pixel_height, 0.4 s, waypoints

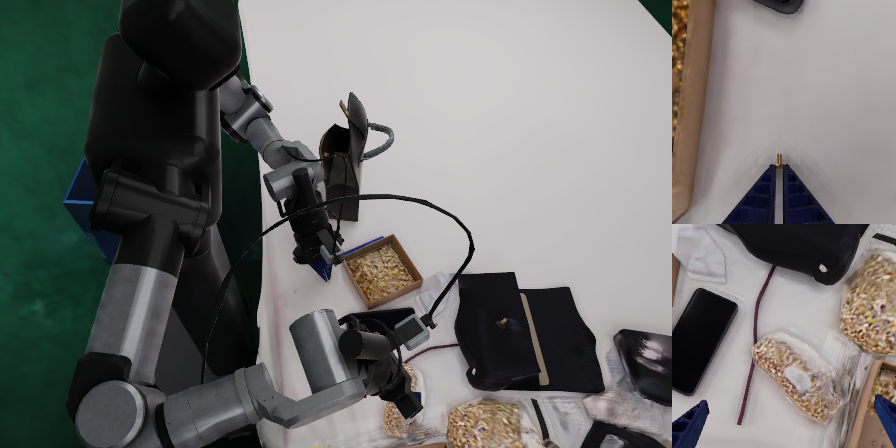R 113 881 300, 48 82 31, 54 0 -84, 103. L -23 1083 596, 25 86 -43, -86 0 -51, 7. Camera 1095, 0 82 57, 100 0 0

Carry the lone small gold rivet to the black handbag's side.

L327275022500500500494
